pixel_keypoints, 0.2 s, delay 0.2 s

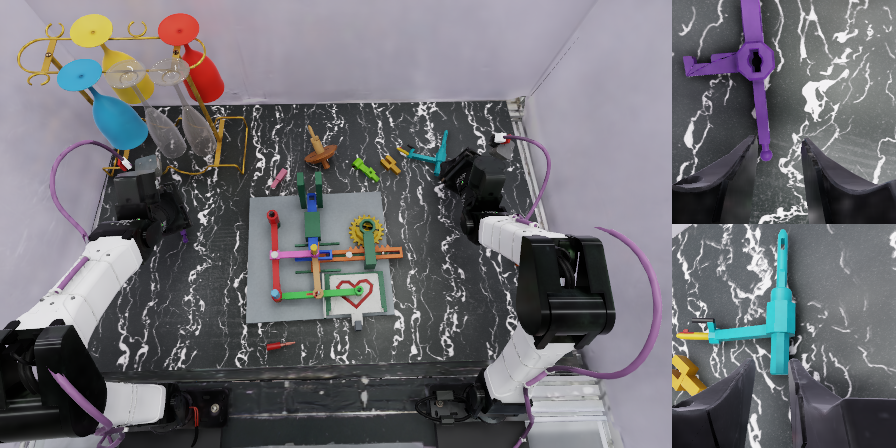R 282 -143 893, 5 -69 72, 87 39 32, 25. L -359 -15 816, -18 -28 94, 95 -31 9, 33. Camera 839, 1 -37 -93

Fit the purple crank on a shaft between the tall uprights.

R623460500607409501619419499 L327512507350489509330499508
